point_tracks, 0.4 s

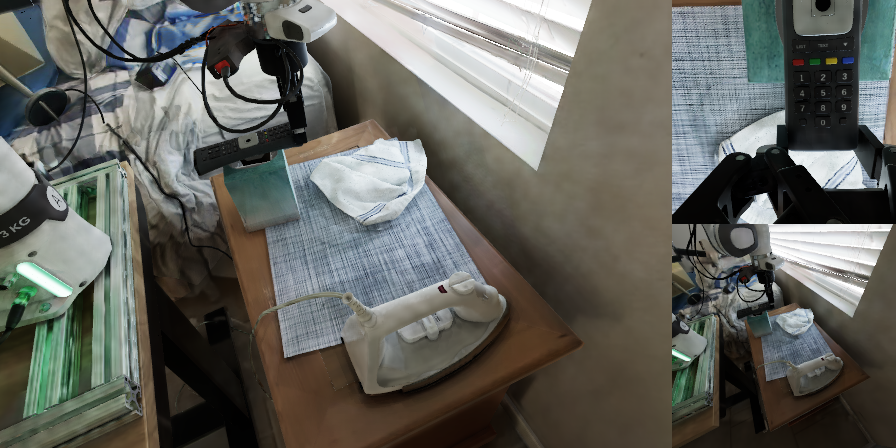R -66 -165 676, 10 67 73, -20 -71 68, 52. Camera 542, -13 -67 -73
0: (284.3, 62.3, 0.588)
1: (301.0, 141.0, 0.652)
2: (295.3, 118.8, 0.700)

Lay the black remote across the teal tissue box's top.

0: (289.1, 72.2, 0.601)
1: (301.3, 142.2, 0.678)
2: (299.1, 131.9, 0.700)
